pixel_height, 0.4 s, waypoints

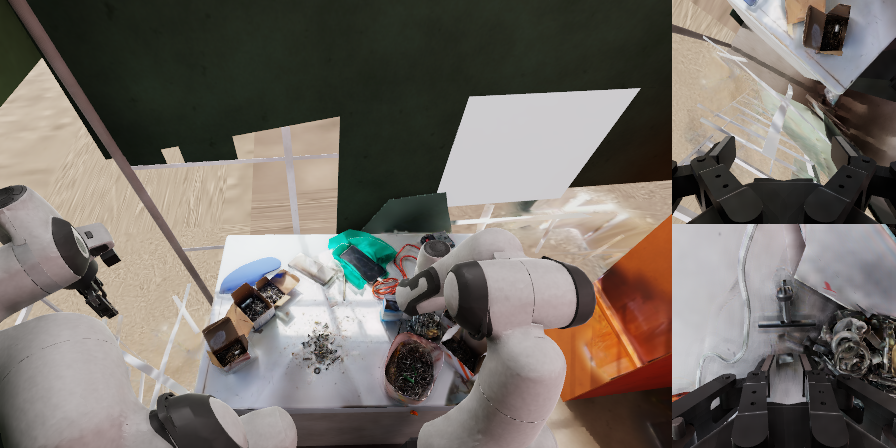R 310 1099 553, 8 100 0, 6 -1 -100, 22. L -501 731 373, 0 100 0, 66 0 -75, 85. Camera 1120, 1 77 63, 100 -2 0

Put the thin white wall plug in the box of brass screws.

R422304020500501500479 L105300388
